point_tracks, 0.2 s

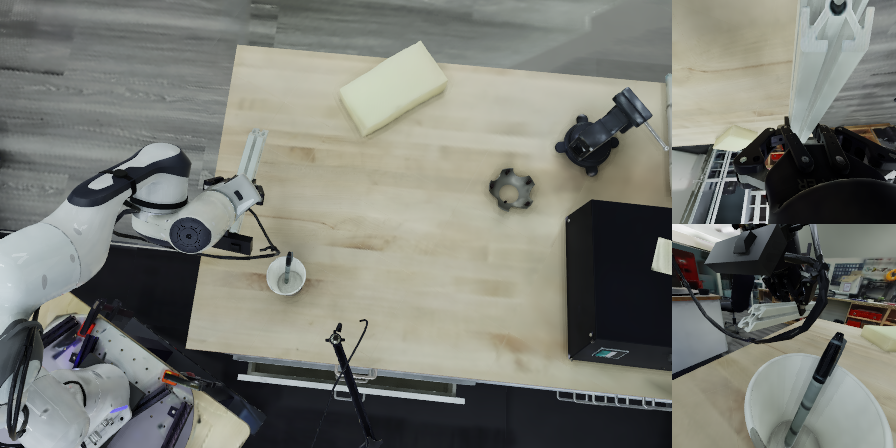R -213 -96 1309, 13 -34 93, -97 -23 5, 39. Camera 1355, 0 -26 -96
0: (228.3, 197.6, 1.197)
1: (256.3, 185.3, 1.308)
2: (231.9, 179.6, 1.311)

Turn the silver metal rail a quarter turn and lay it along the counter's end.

0: (230.3, 204.0, 1.223)
1: (249.0, 189.2, 1.334)
2: (240.5, 187.6, 1.335)
